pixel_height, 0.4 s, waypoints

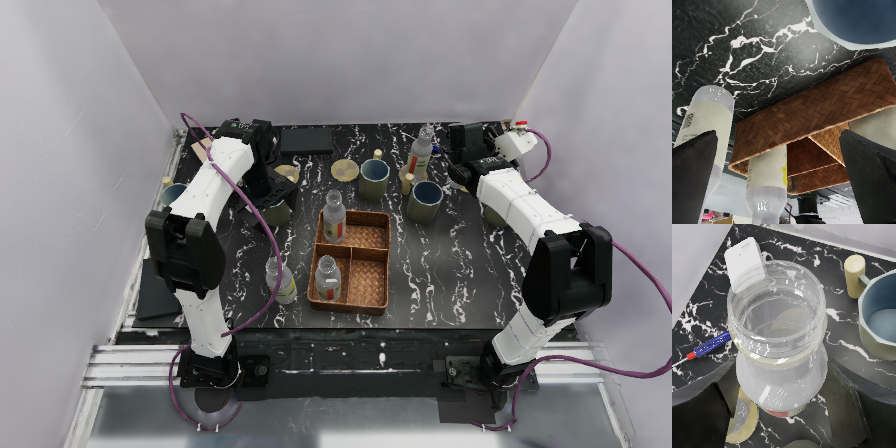R 368 657 566, 69 39 60, 51 33 -80, 59. L -152 709 432, 0 100 -2, 65 2 76, 90. Camera 853, -1 86 50, 100 1 0

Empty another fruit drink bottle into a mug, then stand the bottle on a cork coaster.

R487164179499509506459 L276217144500500500501
